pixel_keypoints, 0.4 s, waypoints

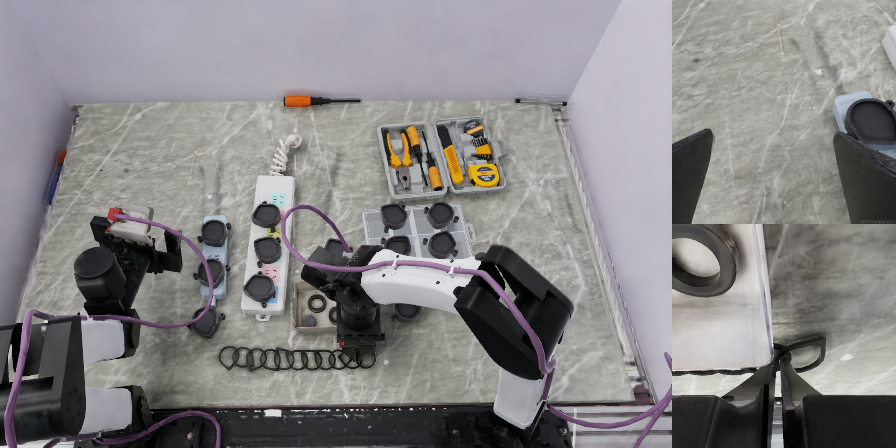R 37 229 980, 0 51 86, 100 -1 1, 4. L -333 10 1000, 12 -75 65, 98 18 3, 88. Camera 976, 1 -51 -86

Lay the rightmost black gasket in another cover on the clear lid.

R538602436527643444537643444 L295589500348516500289501500
